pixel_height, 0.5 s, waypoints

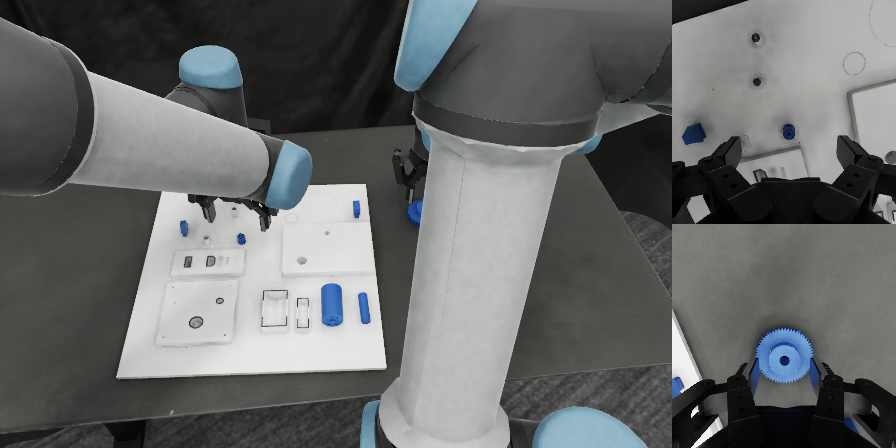R 162 676 689, 0 100 0, 98 0 -22, 46. L -161 669 622, 0 100 0, 98 0 -20, 85. Camera 726, 0 74 68, 100 0 0

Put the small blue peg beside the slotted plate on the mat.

R428196050500500500501 L240232032500500500500
